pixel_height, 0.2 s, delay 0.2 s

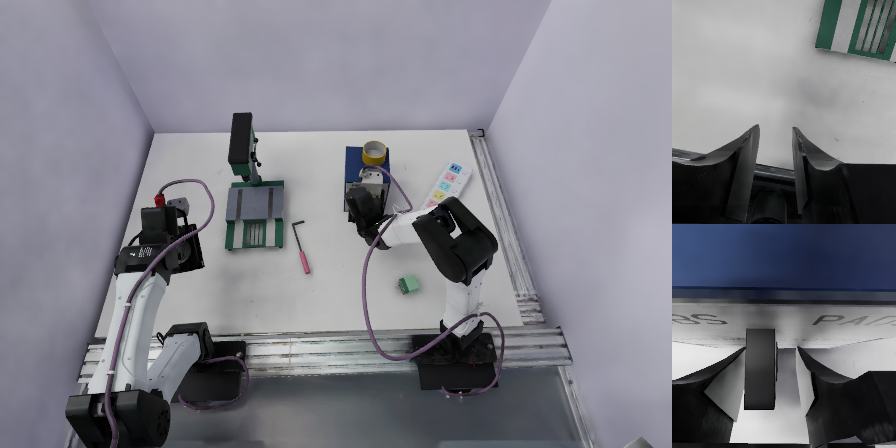R 92 914 595, 3 51 86, 100 -1 -2, 46. L -339 803 371, -12 83 55, 98 1 21, 33. Camera 954, 1 86 51, 100 -1 0

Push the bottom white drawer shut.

R364209040502500500501 L197261149500504500501
